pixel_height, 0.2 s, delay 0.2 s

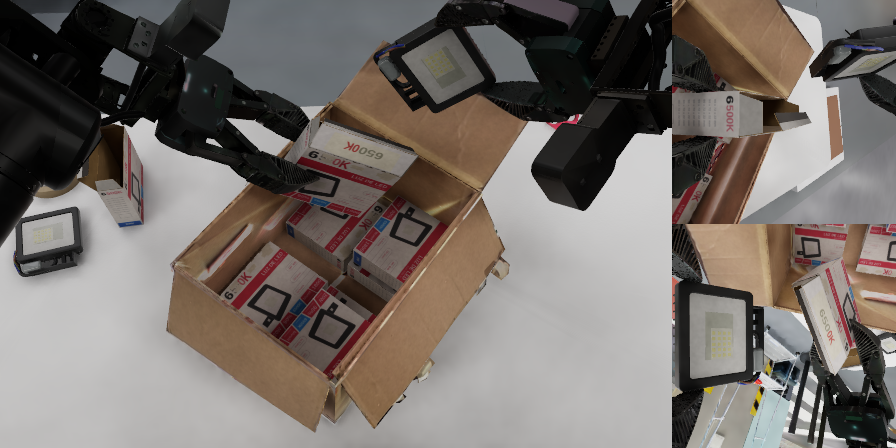R 112 471 444, -61 57 55, -59 -79 18, 90. L -26 577 391, 79 61 -7, -9 1 -100, 37. Camera 838, 0 88 48, 100 0 0

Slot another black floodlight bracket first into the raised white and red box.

R439055383513500466482 L312162261500500500483
